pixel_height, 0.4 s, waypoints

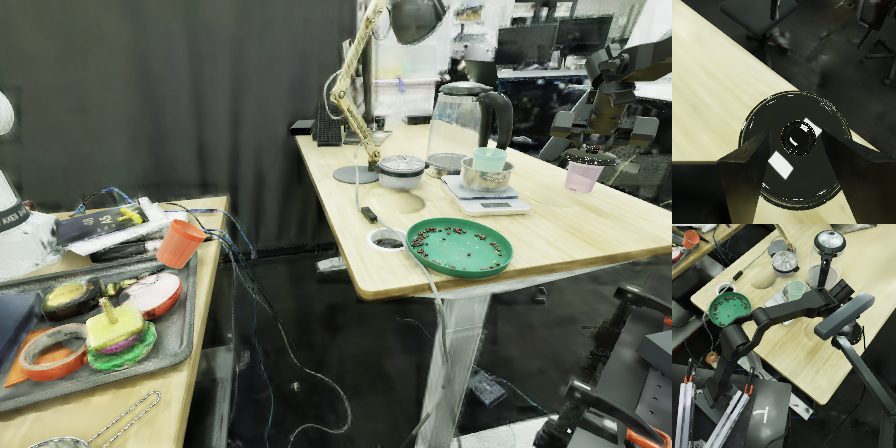R 624 225 786, 38 77 52, 81 0 -59, 46. Camera 337, -1 48 88, 100 2 0

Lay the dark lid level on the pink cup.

R595143123501500500499
